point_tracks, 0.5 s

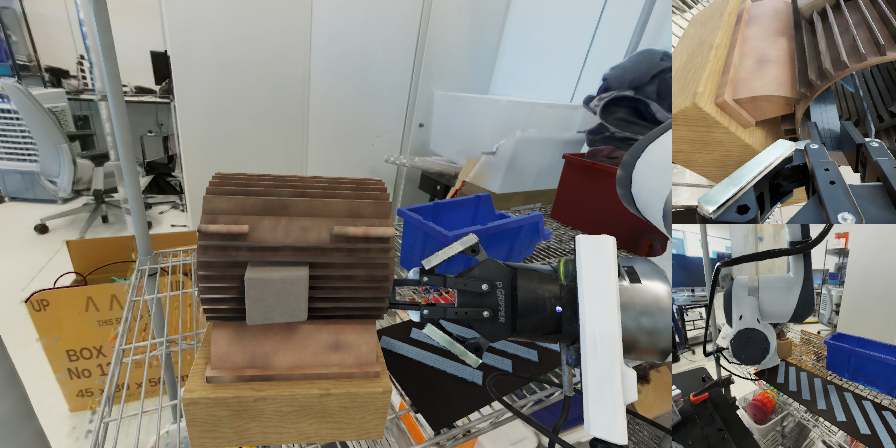R 69 78 368, -93 3 38, 1 -100 9, 22. Camera 365, 7 -91 -42
0: (519.2, 299.8, 0.322)
1: (397.9, 312.1, 0.366)
2: (397.5, 274.5, 0.370)

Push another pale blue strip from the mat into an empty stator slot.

0: (520.7, 297.2, 0.320)
1: (398.4, 299.9, 0.365)
2: (398.2, 281.8, 0.367)
